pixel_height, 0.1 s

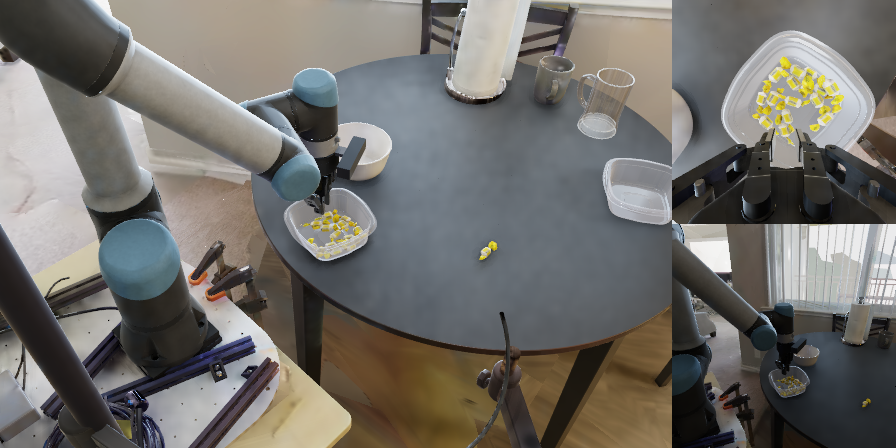R -28 830 887, 2 100 7, -35 7 -93, 24. Camera 916, 0 71 70, 100 0 0

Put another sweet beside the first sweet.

R323204080500499500499
